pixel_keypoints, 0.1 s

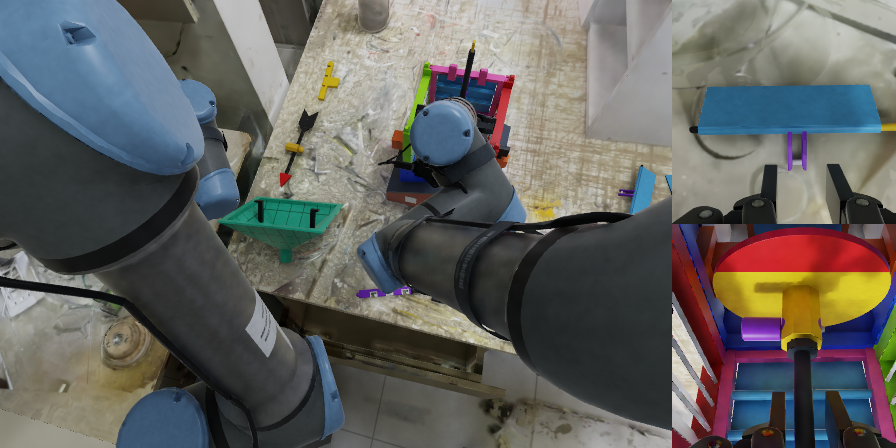R 224 -199 811, 32 -29 90, -94 -25 25, 22. L -308 -48 890, -32 41 85, -6 -91 41, 27. Camera 885, -13 -40 -91

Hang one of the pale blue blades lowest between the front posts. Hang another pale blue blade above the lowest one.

R615347500631343501611337499 L351419500350448501348482499
